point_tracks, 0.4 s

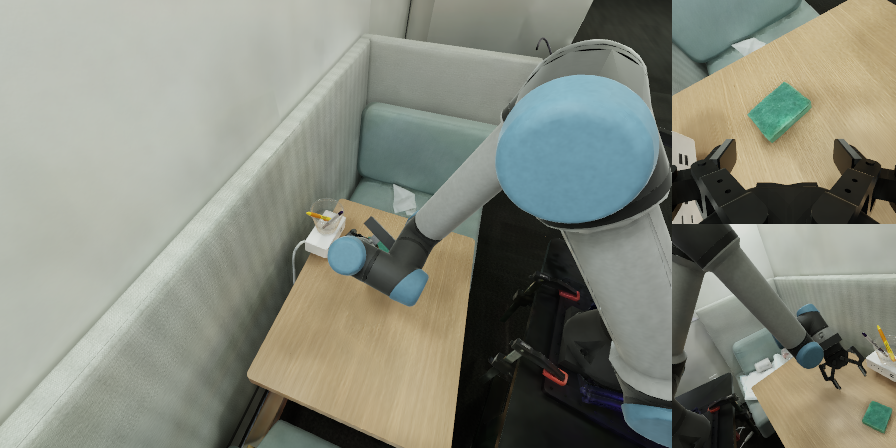R 103 76 902, 29 5 95, 66 71 -24, 85. Camera 817, 6 -65 -75
0: (363.8, 252.6, 0.787)
1: (360.2, 237.6, 0.915)
2: (386.1, 265.2, 0.889)

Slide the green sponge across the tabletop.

0: (374.3, 235.7, 0.816)
1: (371.6, 231.4, 0.946)
2: (388.7, 262.8, 0.906)
